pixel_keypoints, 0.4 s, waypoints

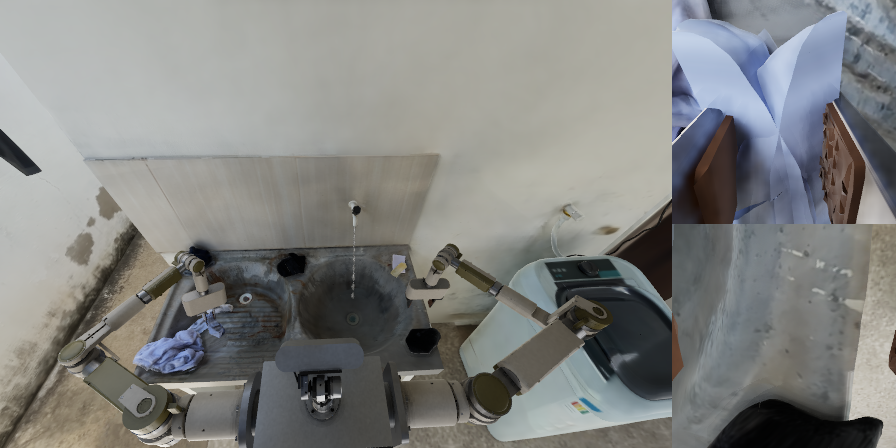R 351 337 1140, -1 67 74, 100 -2 3, 84. L -523 400 1127, -9 84 54, 82 -24 51, 24. Camera 1163, 1 -68 -74

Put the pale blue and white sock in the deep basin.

R590598500570619500595618500 L403606481410631486405634499
